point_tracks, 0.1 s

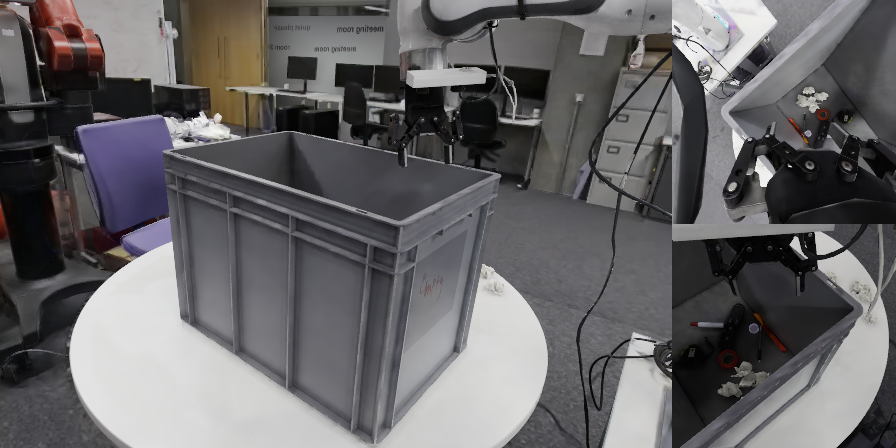R 180 -114 882, 8 98 19, -98 12 -17, 87. Camera 649, 5 -93 -37
0: (424.3, 103.9, 0.859)
1: (452.3, 164.0, 0.891)
2: (401.0, 169.0, 0.872)

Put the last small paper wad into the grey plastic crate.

0: (445.9, 76.9, 0.867)
1: (470.3, 137.9, 0.905)
2: (422.0, 141.4, 0.878)
